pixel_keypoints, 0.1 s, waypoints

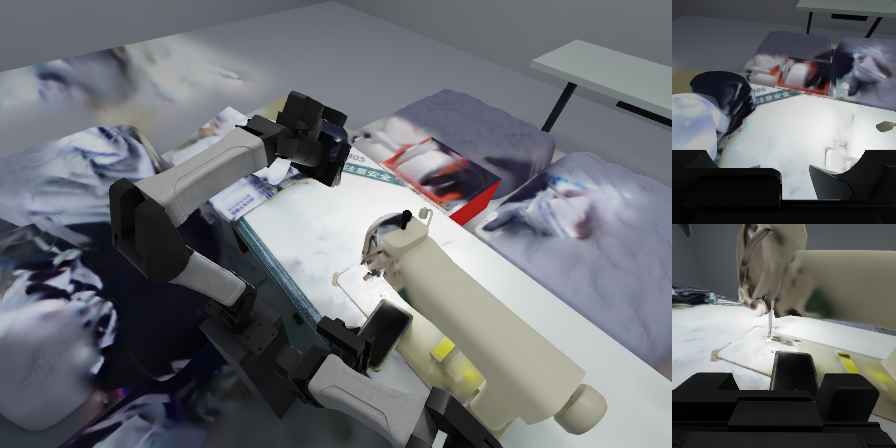R 68 259 720, 58 -47 66, 81 37 -46, 40. L -28 -116 764, 44 -3 90, 80 47 -38, 74. Camera 922, 1 -65 -76

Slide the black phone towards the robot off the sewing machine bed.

R486770460509700475529720476 L462420500504442500474418500
